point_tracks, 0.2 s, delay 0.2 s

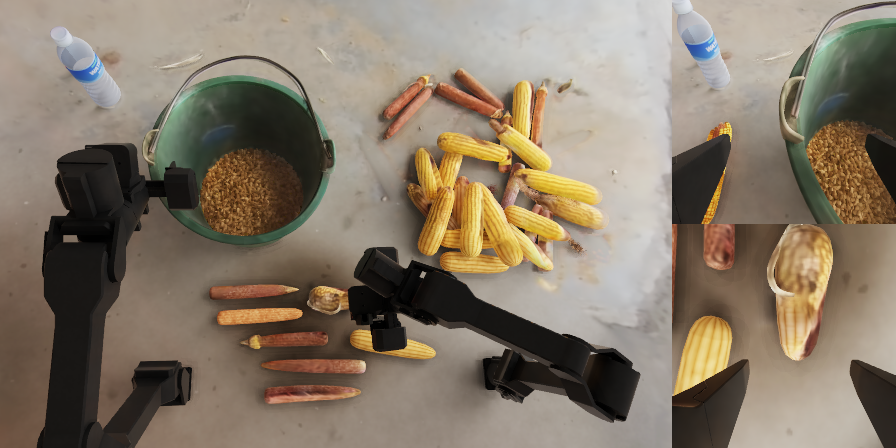R 68 150 860, -35 20 92, -8 -98 18, 65. L -307 -90 687, -9 -58 81, 99 -1 10, 86. Camera 954, 10 -25 -96
0: (398.9, 296.8, 0.750)
1: (371.7, 320.9, 0.853)
2: (367.9, 277.9, 0.868)
10: (120.1, 209.2, 0.589)
11: (178.1, 167.7, 0.692)
12: (109.0, 167.5, 0.681)

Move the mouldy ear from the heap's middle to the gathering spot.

0: (446.9, 311.1, 0.689)
1: (401.2, 335.8, 0.786)
2: (397.8, 277.5, 0.796)
10: (120.0, 209.3, 0.589)
11: (178.1, 167.8, 0.692)
12: (109.0, 167.5, 0.681)
